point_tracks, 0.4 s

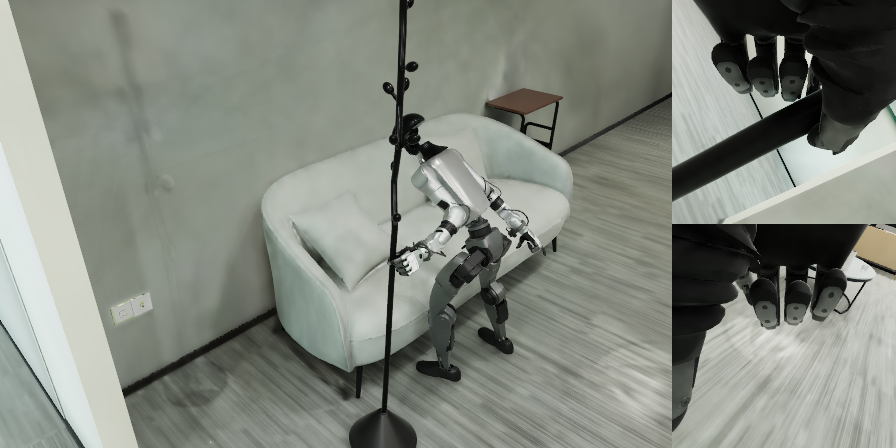R 820 124 2461, -11 81 58, -87 -36 34, 91, tips -27 -51 133, -35 -166 122, -3 -86 83, 11 -90 81, 23 -97 75. L 174 125 1936, -99 -3 15, -14 47 -87, 10, tips 6 87 131, 7 112 133, 9 90 85, 21 93 81, 32 98 73. Camera 1915, -3 -87 -49
0: (537.6, 230.5, 2.391)
1: (541.8, 258.0, 2.442)
2: (516.2, 248.2, 2.480)
3: (-0.027, -0.051, 0.133)
4: (-0.035, -0.166, 0.122)
5: (-0.003, -0.086, 0.083)
6: (0.011, -0.090, 0.081)
7: (0.023, -0.097, 0.075)
10: (424.4, 262.7, 1.918)
11: (387.8, 263.7, 1.923)
12: (388.4, 258.9, 1.949)
13: (0.006, 0.087, 0.131)
14: (0.007, 0.112, 0.133)
15: (0.009, 0.090, 0.085)
16: (0.021, 0.093, 0.081)
17: (0.032, 0.098, 0.073)

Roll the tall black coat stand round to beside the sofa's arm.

0: (537.6, 230.4, 2.391)
1: (541.8, 258.0, 2.442)
2: (516.2, 248.2, 2.480)
10: (421.1, 259.8, 1.934)
11: (385.1, 257.7, 1.953)
12: (386.1, 254.5, 1.969)
14: (0.007, 0.113, 0.133)
15: (0.009, 0.090, 0.084)
